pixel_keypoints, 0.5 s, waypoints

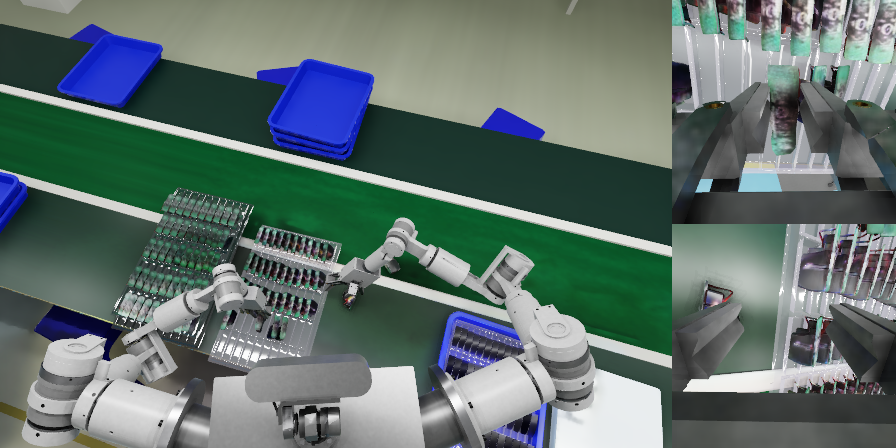R 4 224 1355, -45 47 76, -89 -32 -32, 63. L -246 295 1319, 11 50 86, 99 5 -15, 22. Camera 1399, 0 -49 -87

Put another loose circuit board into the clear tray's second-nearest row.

R515584540525612529502593564 L415616500431635501420633499
